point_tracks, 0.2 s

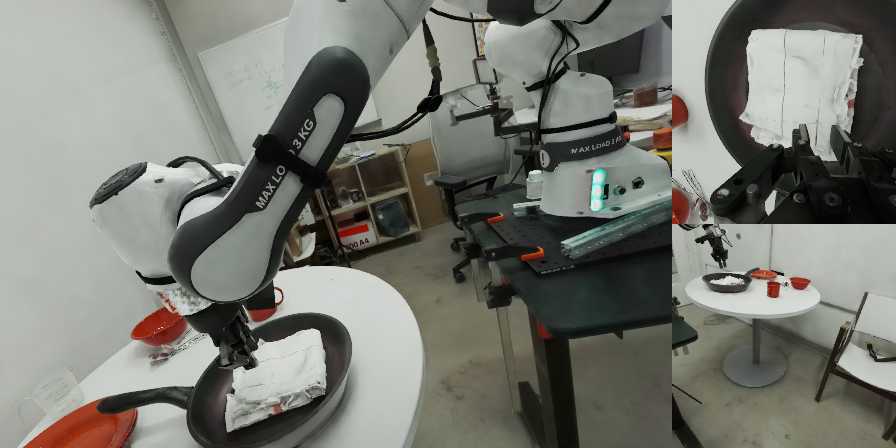R -143 217 540, 25 76 59, 22 55 -81, 29. Camera 445, -30 -90 -31
0: (215.9, 310.5, 0.469)
1: (250.0, 341.8, 0.560)
2: (250.1, 367.5, 0.520)

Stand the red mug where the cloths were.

0: (219.3, 294.5, 0.517)
1: (249.9, 329.4, 0.603)
2: (249.3, 351.0, 0.563)
